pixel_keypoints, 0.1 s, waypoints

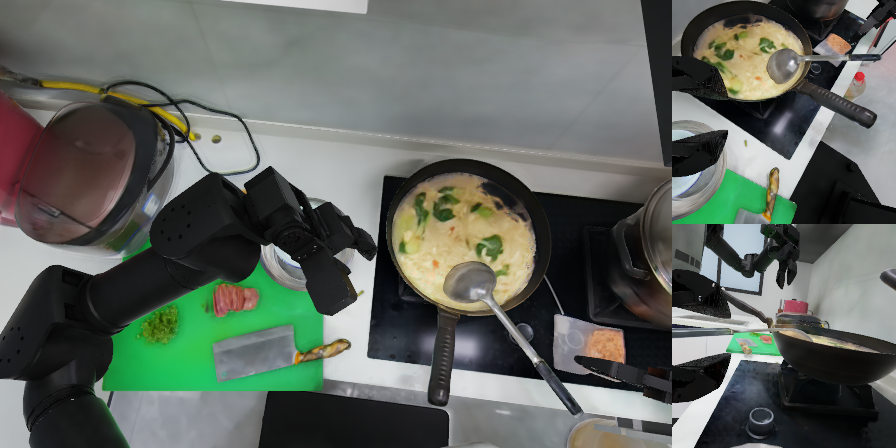R 454 250 816, -93 -27 26, 20 23 95, 42. L 36 65 744, 43 36 83, -82 54 19, 36. Camera 1021, 0 -34 -94

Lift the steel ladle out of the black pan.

R775716542717685521703688513 L501530458522576464549558457
